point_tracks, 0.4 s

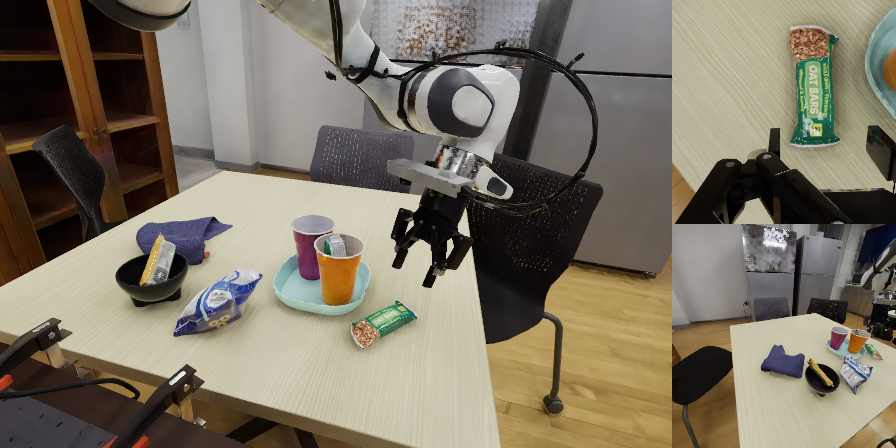R 131 86 620, -35 92 17, -61 -36 71, 66. Camera 436, 4 -90 -43
0: (439.9, 209.5, 0.599)
1: (431.7, 286.2, 0.589)
2: (393.9, 263.1, 0.650)

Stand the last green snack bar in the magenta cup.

0: (436.2, 211.7, 0.609)
1: (427.8, 287.3, 0.597)
2: (390.1, 264.0, 0.658)
